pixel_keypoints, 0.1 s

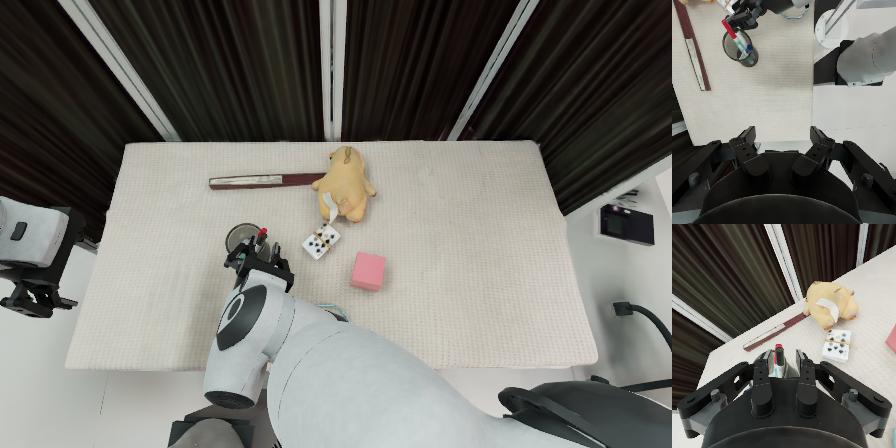R -152 48 740, -2 -59 80, 87 38 30, 38. L -403 79 547, -1 40 92, -5 92 -40, 85. Camera 848, 2 -36 -93

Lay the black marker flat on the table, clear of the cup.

R418587521414520518439534518 L183537500
